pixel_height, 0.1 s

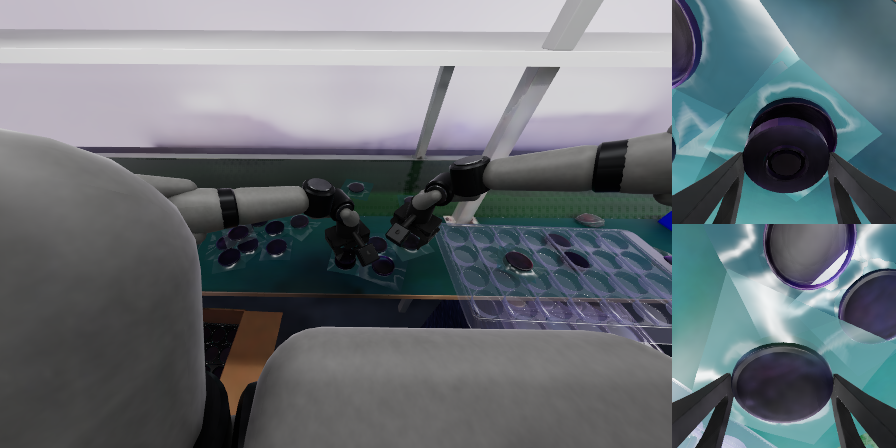R 206 456 391, 0 100 0, -70 0 72, 62. L 31 490 372, 0 100 -1, -87 0 -49, 53. Base. Camera 527, 0 71 70, 100 0 0

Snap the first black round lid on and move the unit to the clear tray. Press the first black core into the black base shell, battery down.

R409240071500500500492 L345253037500500500489 B500500500
